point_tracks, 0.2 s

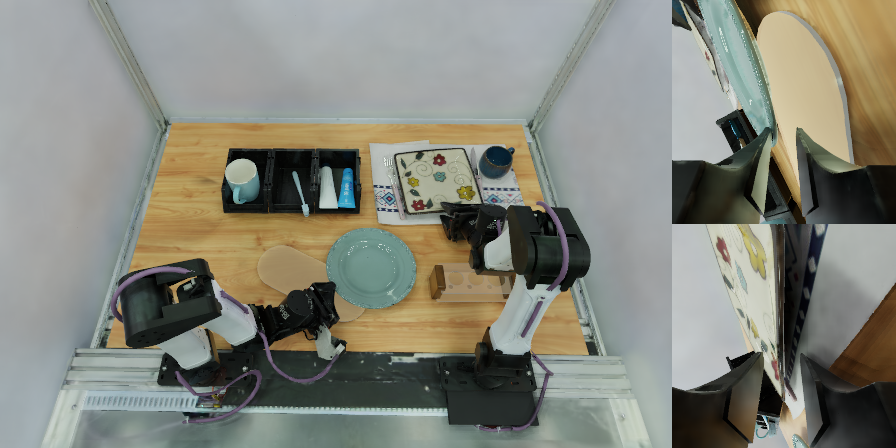R 295 -34 1086, -9 -50 86, 5 86 50, 33. L -14 161 973, 70 -12 70, -46 68 57, 24. Camera 947, -1 -51 -86
0: (462.3, 234.7, 0.983)
1: (447.3, 202.3, 1.073)
2: (445.5, 219.9, 1.100)
10: (291.1, 304.3, 0.889)
11: (326.0, 296.8, 0.986)
12: (334.3, 286.0, 0.960)

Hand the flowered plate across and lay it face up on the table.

0: (461.6, 231.1, 0.983)
1: (446.6, 198.5, 1.072)
2: (445.1, 215.8, 1.099)
10: (284.0, 306.5, 0.867)
11: (321.6, 297.4, 0.962)
12: (329.4, 286.5, 0.935)
